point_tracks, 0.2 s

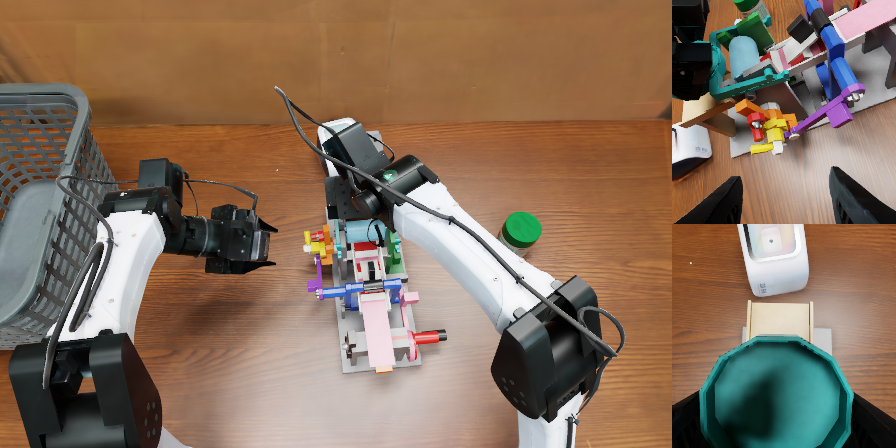R 45 -50 809, -4 -6 100, 99 -10 4, 79. L -108 36 748, 79 14 60, -7 99 -13, 48. Camera 866, -1 -48 -88
0: (370.1, 195.1, 0.690)
1: (333.7, 197.7, 0.808)
2: (390.1, 192.2, 0.811)
10: (195.9, 237.6, 0.677)
11: (266.5, 267.9, 0.744)
12: (270.4, 225.4, 0.752)

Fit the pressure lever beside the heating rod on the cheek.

0: (368.9, 187.4, 0.696)
1: (335.8, 193.2, 0.813)
2: (386.0, 188.5, 0.817)
10: (195.9, 237.5, 0.677)
11: (266.5, 267.8, 0.744)
12: (270.5, 225.5, 0.752)
